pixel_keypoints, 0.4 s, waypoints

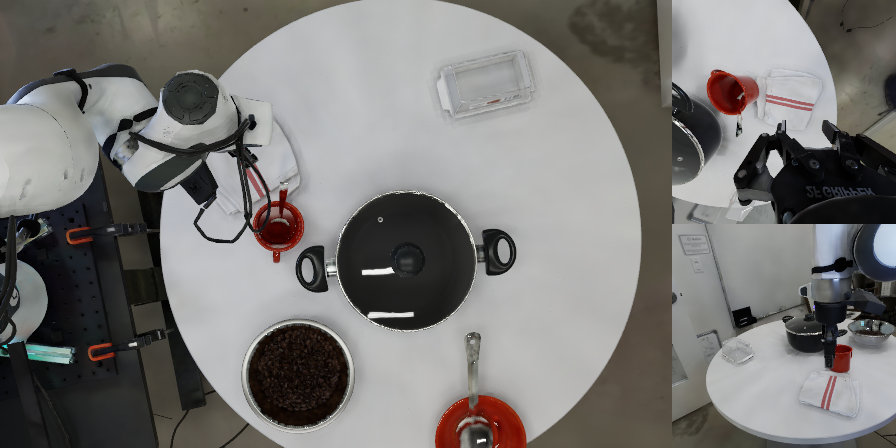R -177 -141 1253, 1 5 100, -67 -74 5, 61. Camera 1386, 1 -7 -100

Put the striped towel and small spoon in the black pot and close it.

R382327520406382518378321518
